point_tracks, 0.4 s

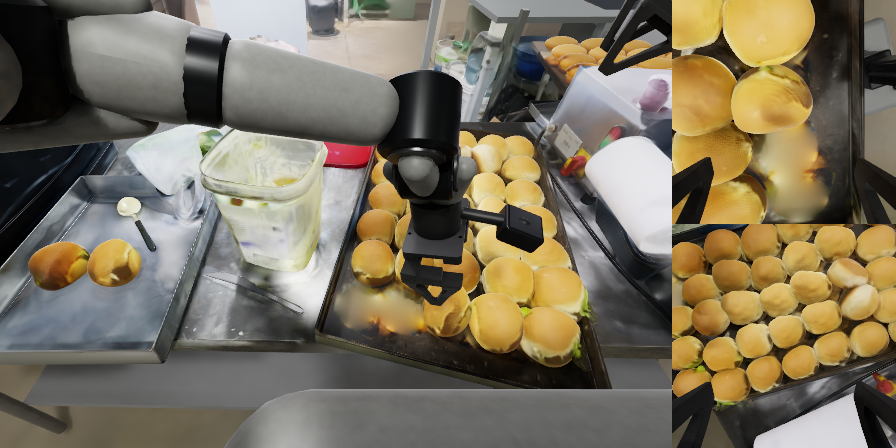R 356 -221 428, -36 48 80, 50 -62 60, 89. L 143 65 456, 24 73 63, -34 68 -65, 89. Base. Camera 500, 0 -70 -71
0: (734.3, -54.5, 0.332)
1: (611.6, 67.0, 0.396)
2: (611.9, 40.5, 0.461)
10: (435.4, 204.2, 0.380)
11: (434.3, 304.8, 0.420)
12: (445.1, 243.2, 0.492)
base: (0.000, 0.000, 0.000)

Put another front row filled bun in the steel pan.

0: (734.3, -54.5, 0.332)
1: (611.5, 67.1, 0.395)
2: (611.9, 40.4, 0.461)
10: (448.1, 202.5, 0.382)
11: (445.1, 302.8, 0.423)
12: (454.9, 241.4, 0.494)
